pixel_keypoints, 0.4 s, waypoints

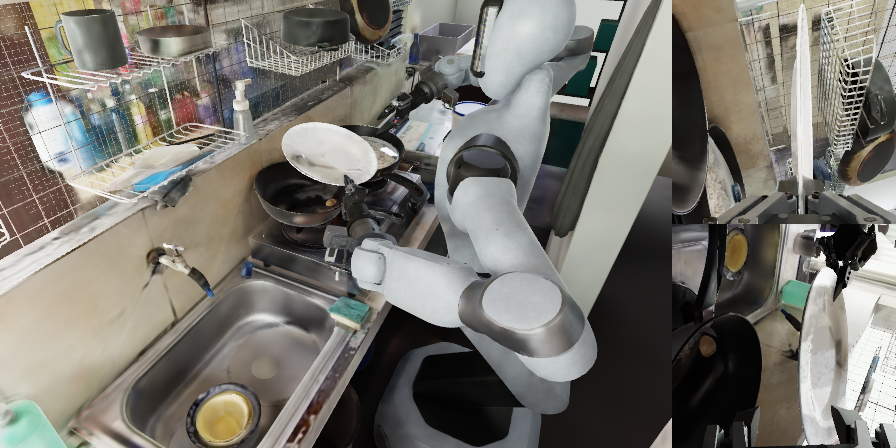R 123 -279 1199, -75 60 -30, -4 -49 -87, 56. L 24 -113 1039, -18 -66 73, 25 -75 -61, 4. Camera 998, 0 -82 -57

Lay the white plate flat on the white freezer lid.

R572320500543364497544340504 L521472513513422514511431510
